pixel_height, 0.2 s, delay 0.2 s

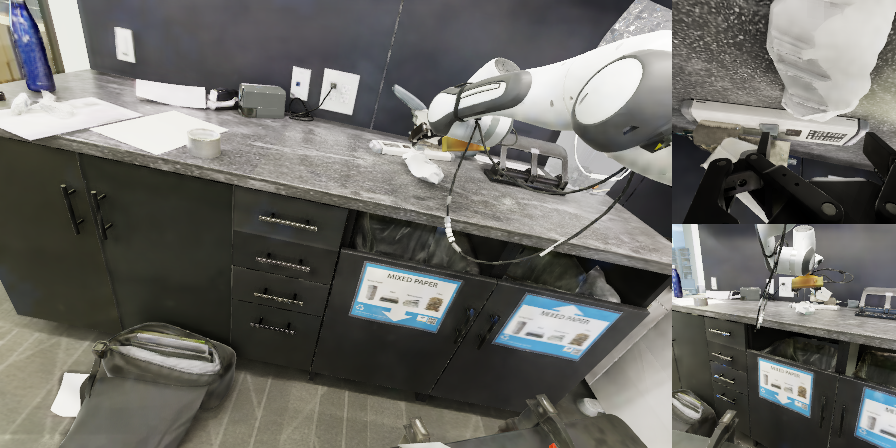R 337 287 985, -12 74 66, -96 9 -27, 88. Camera 372, 10 54 84, 98 -18 0

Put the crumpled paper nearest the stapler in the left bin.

R423142089499496498499
